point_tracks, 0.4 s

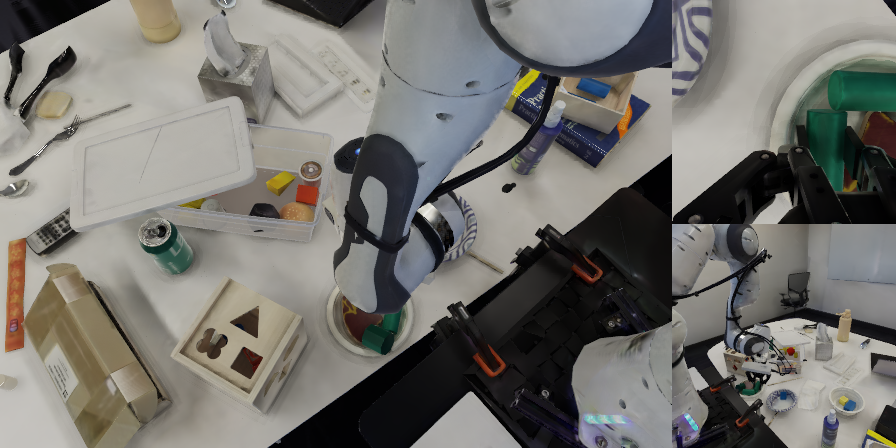R 72 117 845, 14 59 79, -22 80 -56, 29. Camera 830, 0 -46 -89
0: (371.7, 253.5, 0.750)
1: (379.2, 278.4, 0.859)
2: (374.4, 302.5, 0.832)

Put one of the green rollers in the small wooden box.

0: (376.2, 240.8, 0.707)
1: (381.9, 275.9, 0.808)
2: (379.9, 286.2, 0.797)
